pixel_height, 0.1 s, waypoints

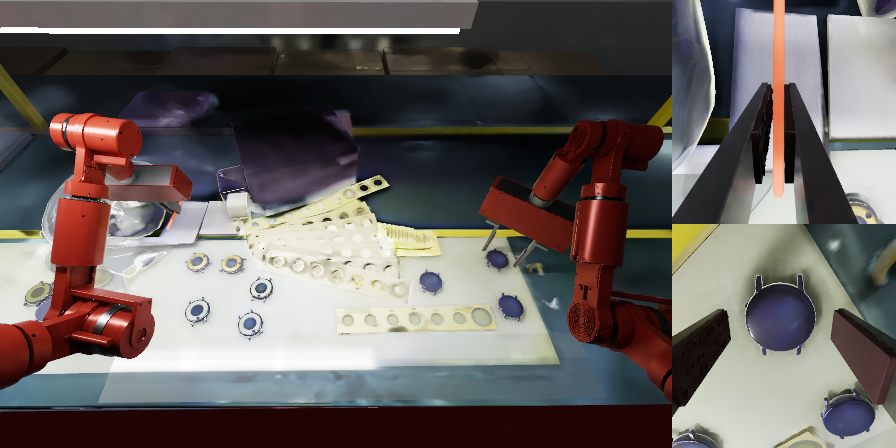R 369 584 399, 0 100 0, 79 0 -61, 62. L -372 551 499, 1 93 36, 100 0 -1, 6. Base. Head 0 50. Camera 617, 0 77 64, 100 0 0

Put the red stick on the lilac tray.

R502254031500500500501 L177211056501500500494 B500500500 E500499
